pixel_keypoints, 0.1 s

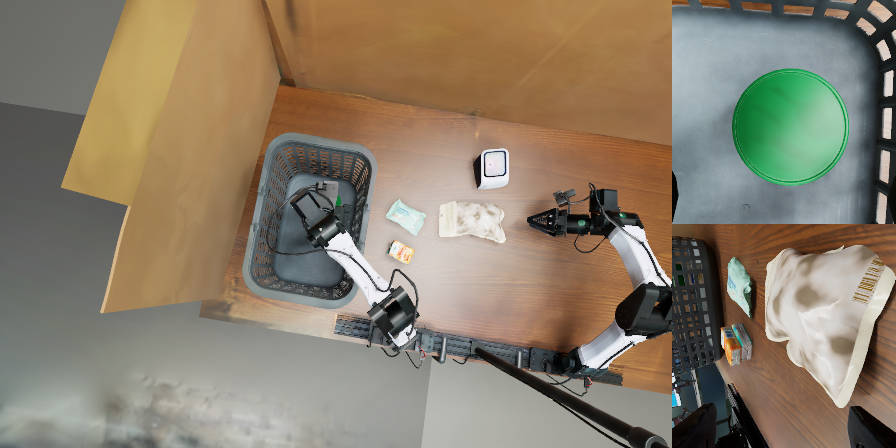R 593 -6 1210, -86 -5 51, 49 21 84, 60. L -24 -47 1179, 4 -31 95, 100 7 -2, 89. Camera 1315, 0 -14 -99

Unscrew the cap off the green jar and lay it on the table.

R742500500695492497697501503 L489494505509477504476474505
